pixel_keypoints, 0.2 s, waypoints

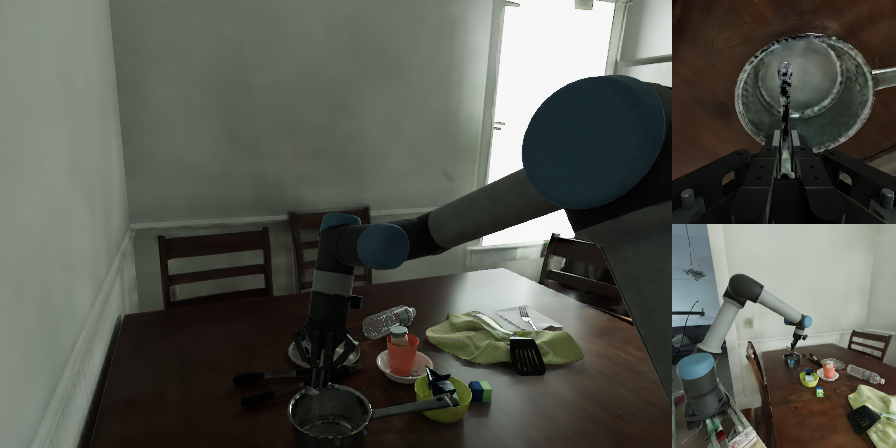R -31 283 779, -14 98 -12, 95 10 -31, 7. Camera 593, 2 -97 -22

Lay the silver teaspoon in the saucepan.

R494639499480736498490740501
